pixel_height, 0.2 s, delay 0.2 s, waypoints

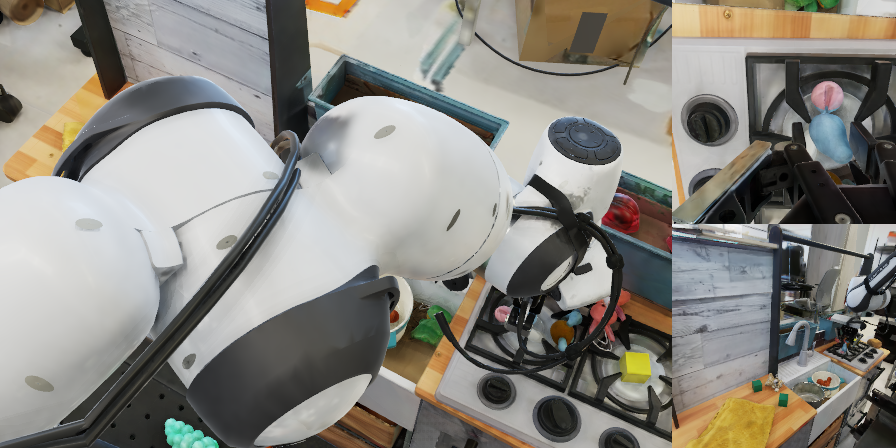R 244 895 452, 3 100 -2, 43 0 90, 39. Camera 949, 0 83 55, 100 0 0

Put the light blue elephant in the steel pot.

R527314050499499498461
